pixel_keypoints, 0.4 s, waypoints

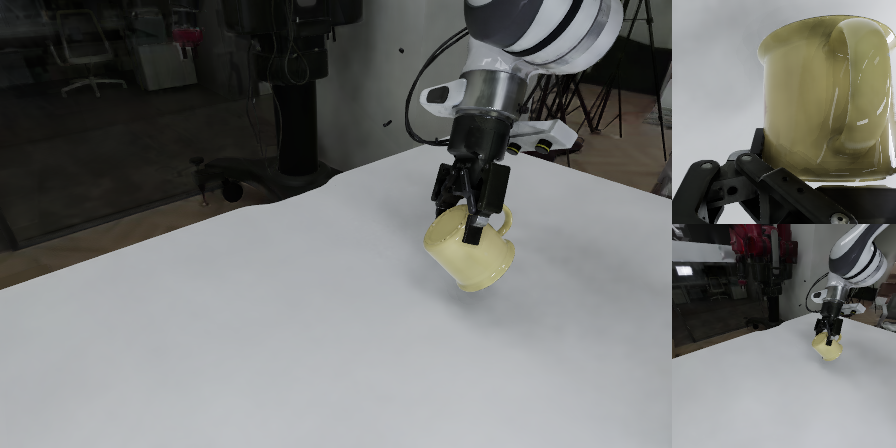R 162 21 563, -21 97 9, 19 13 -97, 86. Camera 421, -2 -85 -52

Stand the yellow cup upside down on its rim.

R633398550584507474618518561
